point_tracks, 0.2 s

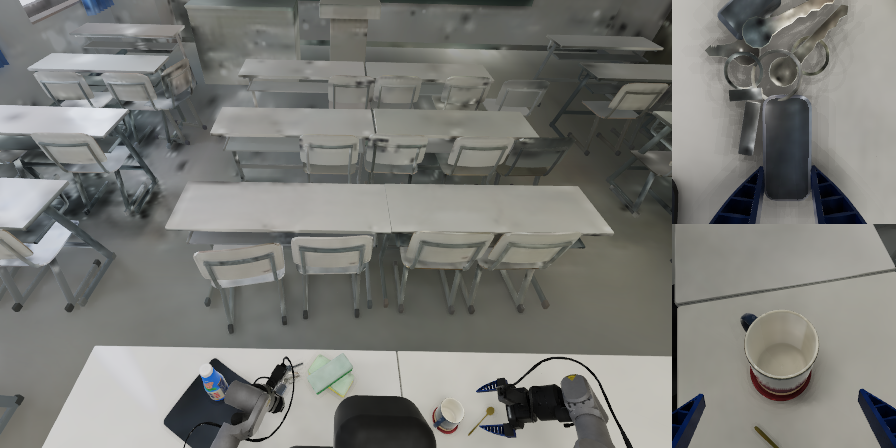R 466 587 1097, -71 39 59, 18 -71 69, 100. L -219 629 1249, 13 43 89, 90 32 -29, 28. Camera 1361, 2 -69 -72
0: (521.5, 405.7, 1.027)
1: (485.0, 429.8, 1.056)
2: (480.7, 389.3, 1.138)
10: (264.8, 398.8, 1.142)
11: (281.0, 401.2, 1.242)
12: (269.6, 394.9, 1.256)

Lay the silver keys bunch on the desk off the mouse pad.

0: (521.5, 405.7, 1.026)
1: (485.0, 429.9, 1.056)
2: (480.7, 389.3, 1.138)
10: (265.0, 399.7, 1.147)
11: (283.1, 403.4, 1.245)
12: (267.5, 394.9, 1.264)
